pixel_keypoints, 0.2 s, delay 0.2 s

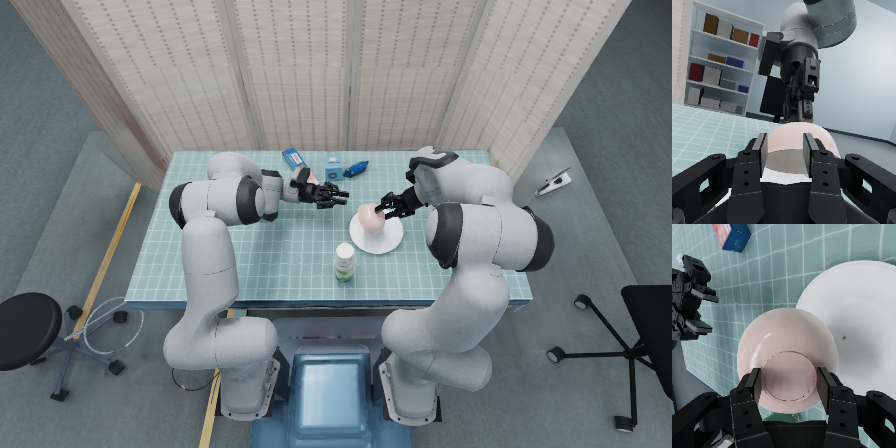R 168 -40 1232, -71 36 60, 70 39 59, 47. L 25 -94 1255, 98 15 -14, -20 69 -70, 32. Camera 1188, 0 -51 -86

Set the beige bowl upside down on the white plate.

R566459491542483520548487496 L475454500506467503508455497
